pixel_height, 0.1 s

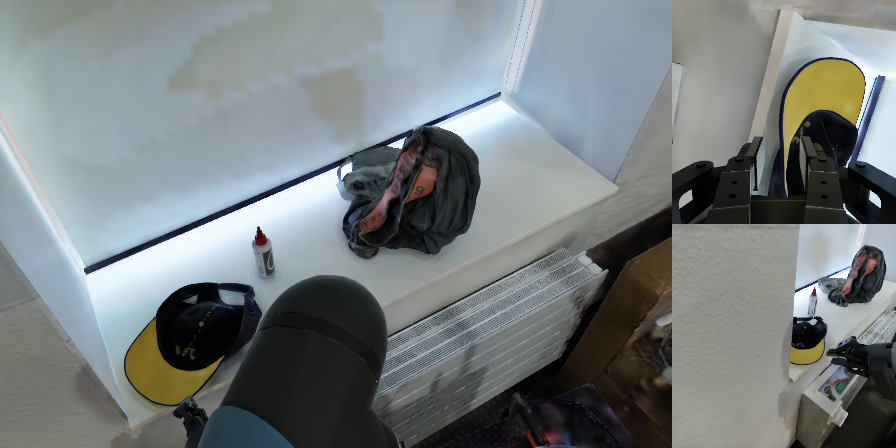R -249 872 381, -44 54 72, -48 -82 32, 26. Camera 933, -1 73 68, 100 1 0

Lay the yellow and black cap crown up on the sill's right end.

R192407052504499501500
